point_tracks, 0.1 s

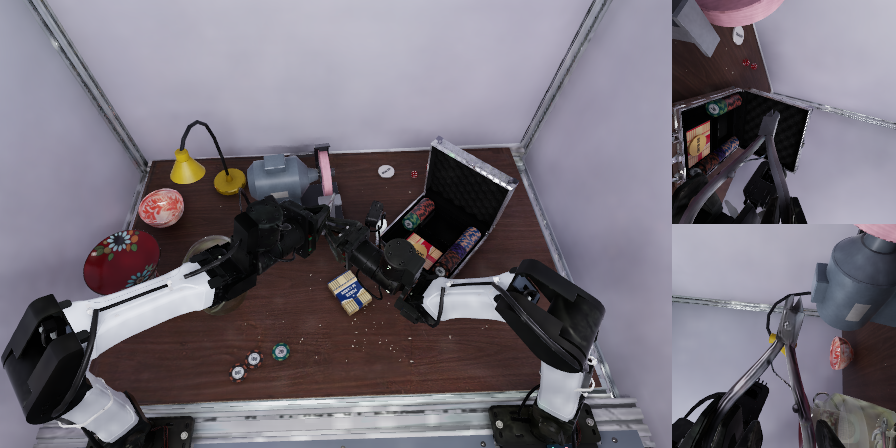R -20 2 799, -74 -59 33, 4 45 89, 35. L -25 -26 770, 61 -46 64, 5 -79 -61, 8. Camera 882, -2 -56 -83
0: (371.4, 261.0, 0.760)
1: (325.5, 218.8, 0.775)
2: (327.2, 230.7, 0.824)
10: (280.6, 240.3, 0.693)
11: (323.4, 205.1, 0.762)
12: (323.0, 216.5, 0.779)

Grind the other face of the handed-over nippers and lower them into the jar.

0: (374.9, 264.7, 0.760)
1: (329.0, 222.5, 0.776)
2: (330.8, 234.6, 0.826)
10: (279.6, 240.4, 0.692)
11: (322.2, 206.5, 0.763)
12: (321.9, 214.6, 0.776)
